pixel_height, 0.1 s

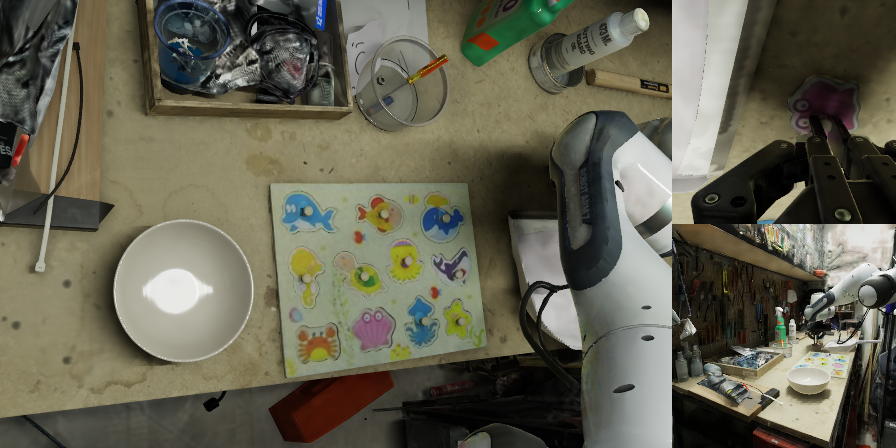R 787 695 245, 31 94 14, -39 -1 92, 11. Camera 715, 47 87 16, 88 -48 0

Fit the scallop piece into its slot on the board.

R574172022499500500489
